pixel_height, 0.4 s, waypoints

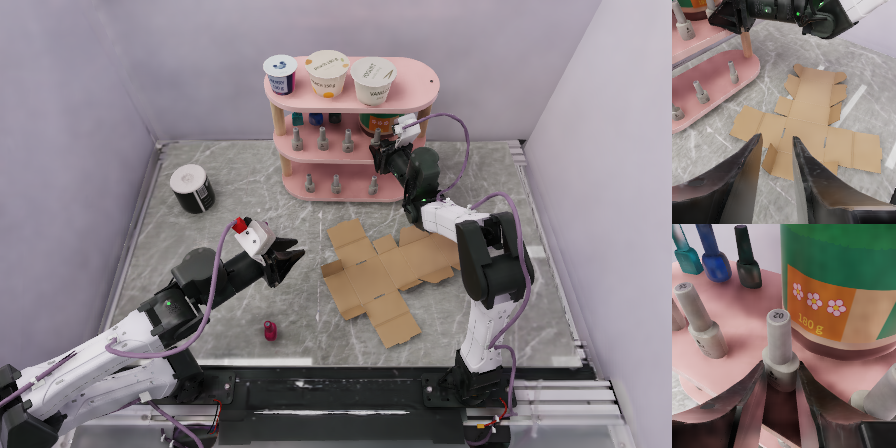R 99 748 720, -46 -4 89, 89 2 46, 25. L -81 684 393, 78 3 63, 63 0 -78, 26. Camera 966, 0 84 54, 100 0 0

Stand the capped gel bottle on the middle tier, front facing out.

R377145216500499499517 L295246282500499499501
